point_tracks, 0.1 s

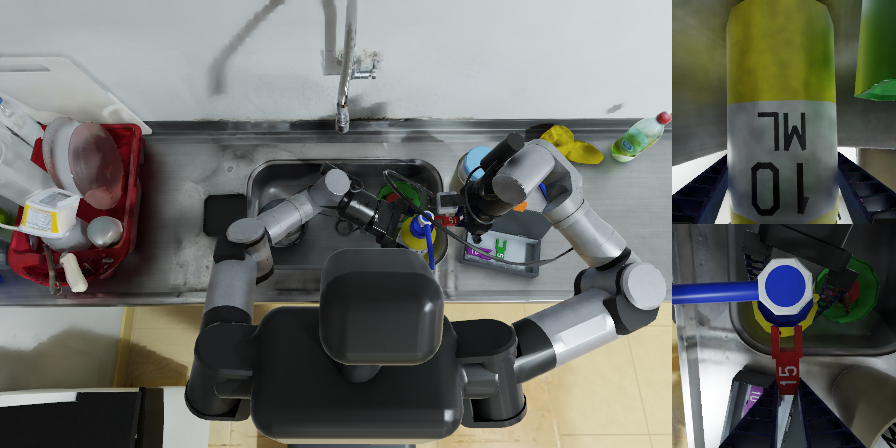R 291 -8 1049, -26 33 91, -4 -94 33, 19. L 218 35 1158, 84 43 33, 33 -89 31, 88. Camera 1218, 0 -33 -94
0: (485.5, 201.9, 0.940)
1: (458.2, 228.3, 1.043)
2: (456.2, 212.8, 1.056)
10: (381.7, 217.9, 1.119)
11: (423.8, 219.3, 1.175)
12: (412.7, 256.0, 1.141)

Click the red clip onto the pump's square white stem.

0: (484.9, 202.1, 0.940)
1: (457.1, 224.8, 1.046)
2: (456.1, 217.0, 1.053)
10: (381.7, 217.8, 1.119)
11: (421.8, 226.0, 1.168)
12: (414.8, 249.0, 1.147)
